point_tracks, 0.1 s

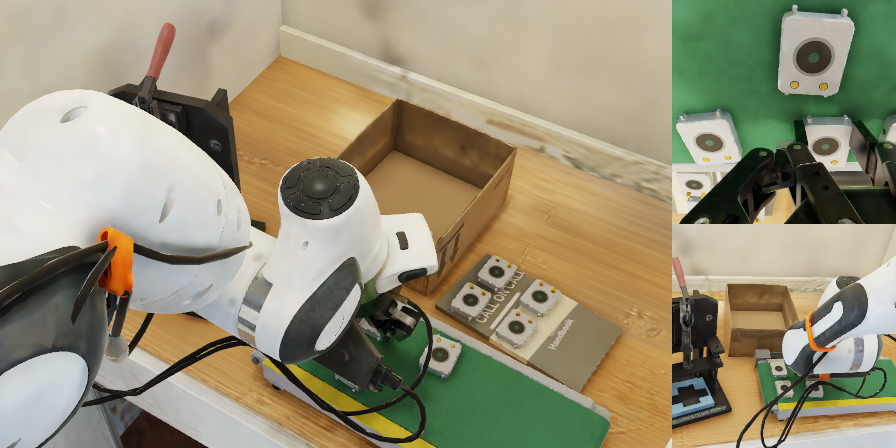R 45 121 1012, 17 45 88, -84 -41 37, 37. Camera 899, 0 -67 -74
0: (358.5, 285.9, 0.907)
1: (393.3, 334.7, 1.001)
2: (353.0, 313.5, 1.022)

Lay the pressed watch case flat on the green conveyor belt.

0: (357.5, 285.6, 0.904)
1: (386.5, 331.7, 1.001)
2: (358.2, 316.7, 1.016)
